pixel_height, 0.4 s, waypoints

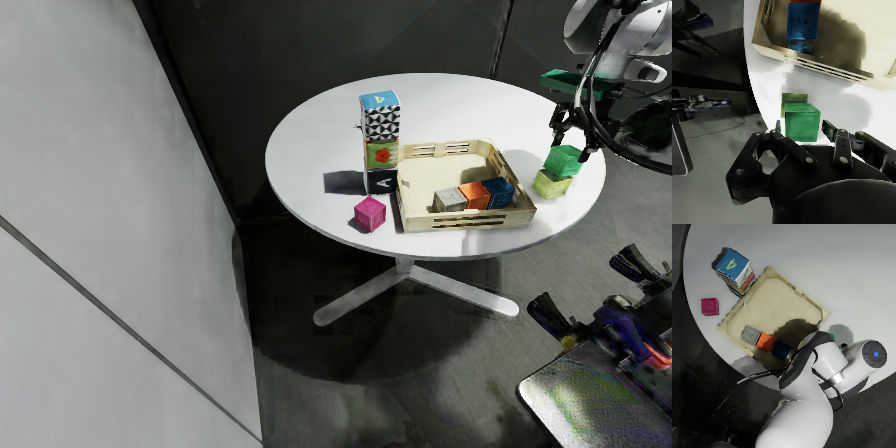R 505 473 651, -11 98 -16, -30 12 95, 74. Camera 568, -6 71 70, 100 9 0

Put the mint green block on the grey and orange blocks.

R568154096502501501499
